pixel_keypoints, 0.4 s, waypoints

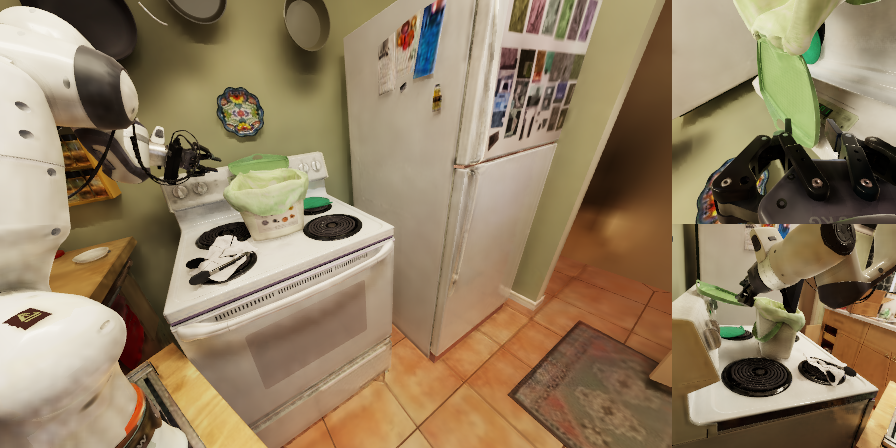R -487 -240 880, 66 1 75, -49 76 42, 45. Camera 392, -9 -90 -43

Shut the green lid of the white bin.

R365419592398415576395430575
